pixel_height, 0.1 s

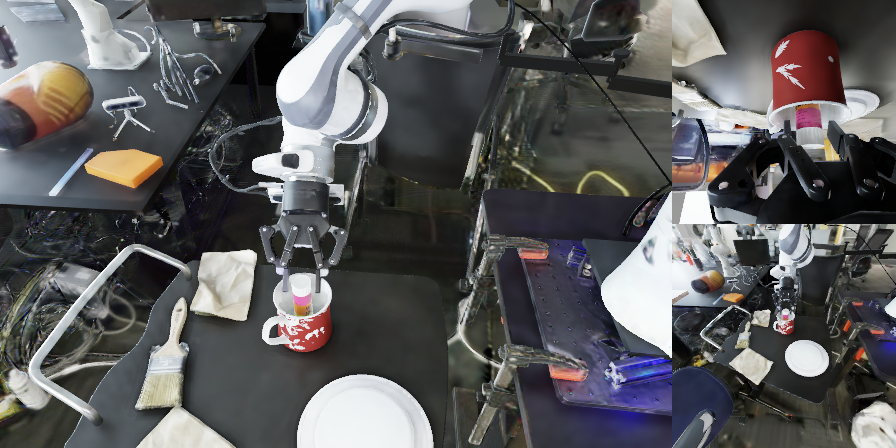R -54 559 485, -5 67 -74, 100 0 -6, 45. Camera 669, 0 66 75, 100 0 0

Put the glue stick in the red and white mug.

R302267138500500500502
